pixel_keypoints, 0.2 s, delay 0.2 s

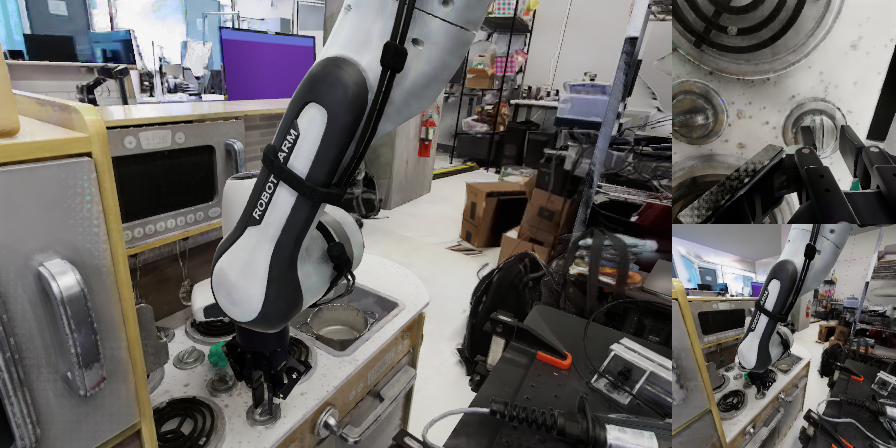R -102 263 596, -2 94 35, 89 18 -42, 26. Camera 492, 4 -93 -36

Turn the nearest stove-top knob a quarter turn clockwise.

R426665501418757503440773505
